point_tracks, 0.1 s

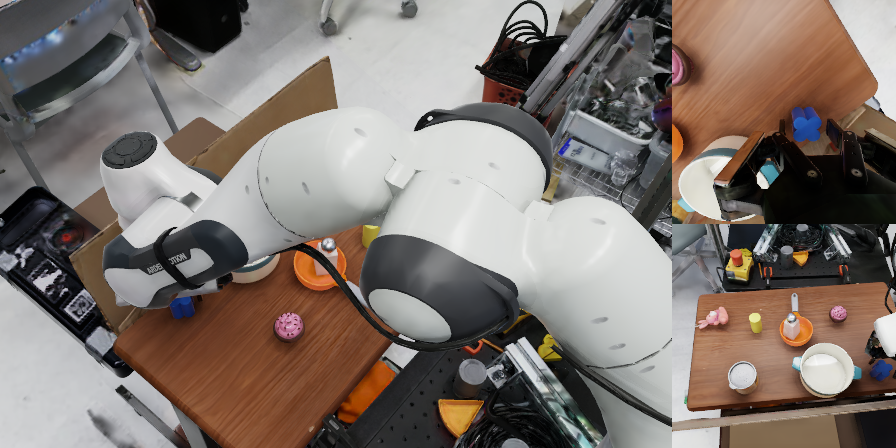R -251 118 1064, -1 61 79, -98 14 -12, 58. Camera 954, 0 -61 -79
0: (165.6, 254.3, 0.969)
1: (204.5, 293.2, 1.068)
2: (155.5, 300.7, 1.059)

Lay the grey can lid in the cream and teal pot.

0: (176.1, 218.4, 0.935)
1: (215.0, 262.0, 1.035)
2: (166.1, 270.6, 1.025)
